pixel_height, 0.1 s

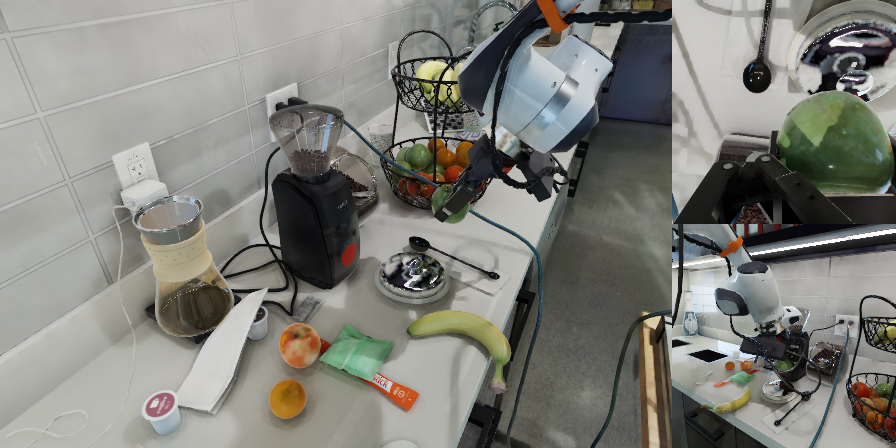R 188 422 717, -46 85 24, -43 2 -90, 68. Camera 585, -2 53 85, 100 5 0

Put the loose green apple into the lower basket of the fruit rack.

R462196181500498505460
